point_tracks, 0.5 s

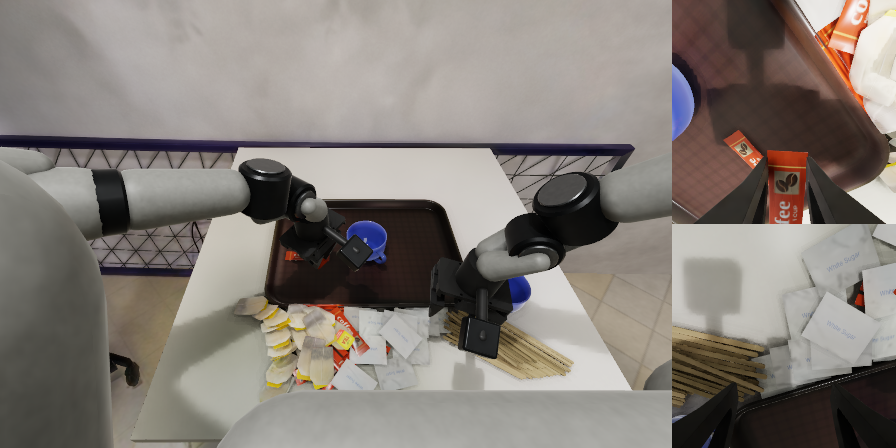R 185 148 535, -14 71 69, -96 -27 8, 58. L -33 66 625, 7 65 76, -62 62 -48, 24. Base. Camera 586, 0 -70 -72
0: (484.4, 269.7, 0.453)
1: (474.9, 322.6, 0.532)
2: (426.9, 308.3, 0.539)
10: (310.6, 216.3, 0.534)
11: (311.0, 266.9, 0.614)
12: (326.0, 251.2, 0.635)
base: (0.000, 0.000, 0.000)

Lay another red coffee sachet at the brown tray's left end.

0: (462.3, 289.0, 0.433)
1: (457.0, 332.4, 0.523)
2: (408.4, 332.2, 0.513)
10: (307.9, 200.5, 0.586)
11: (315.9, 244.5, 0.673)
12: (320.7, 233.7, 0.688)
